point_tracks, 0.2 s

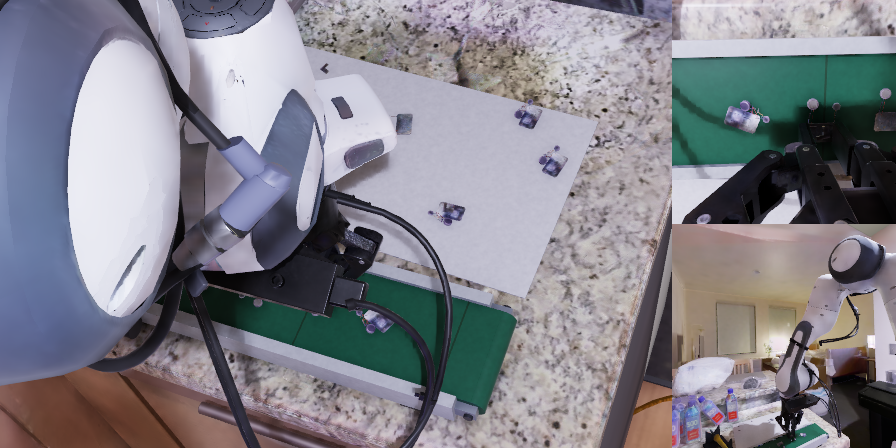R -16 47 941, 16 53 84, -91 -24 32, 21. Camera 863, -16 -52 -84
0: (290.1, 203.0, 0.840)
1: (338.8, 285.0, 0.934)
2: (295.7, 272.8, 0.947)

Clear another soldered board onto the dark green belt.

0: (288.4, 209.2, 0.837)
1: (326.3, 286.4, 0.935)
2: (305.0, 280.3, 0.941)
